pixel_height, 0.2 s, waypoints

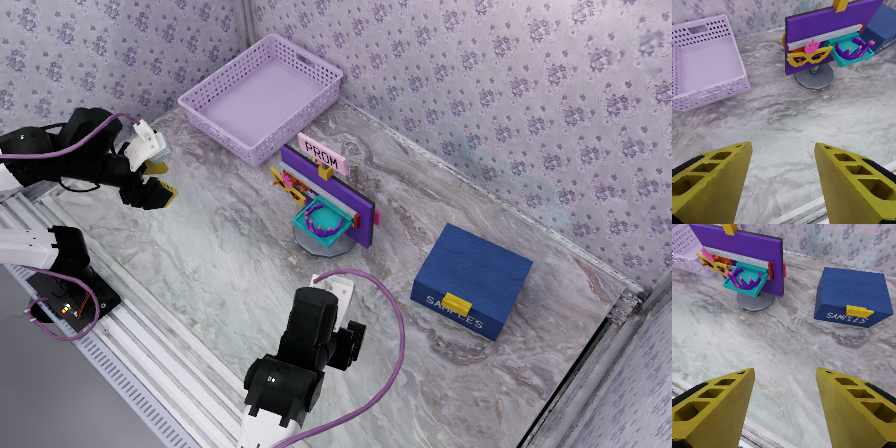R -10 853 394, 23 69 68, 94 0 -33, 59. L -324 852 681, 65 69 31, 45 -2 -89, 59. Camera 1057, 0 82 57, 100 1 0

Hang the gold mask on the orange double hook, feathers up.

done
